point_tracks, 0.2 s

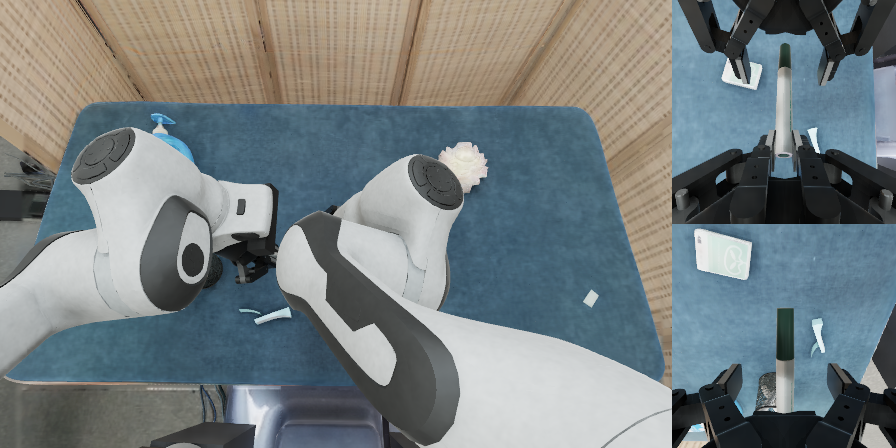R -34 65 662, -42 33 85, -2 93 -37, 74. L -110 52 635, 32 36 88, -1 93 -37, 14. Camera 832, 1 -37 -93
0: (346.7, 240.7, 0.561)
1: (317.4, 235.7, 0.680)
2: (315.6, 287.5, 0.645)
10: (230.3, 230.8, 0.529)
11: (269.9, 265.0, 0.628)
12: (271.3, 245.6, 0.641)

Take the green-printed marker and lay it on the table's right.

0: (345.3, 240.0, 0.564)
1: (316.2, 235.2, 0.683)
2: (314.5, 286.7, 0.648)
10: (230.2, 230.8, 0.529)
11: (270.2, 261.0, 0.631)
12: (271.0, 249.5, 0.638)
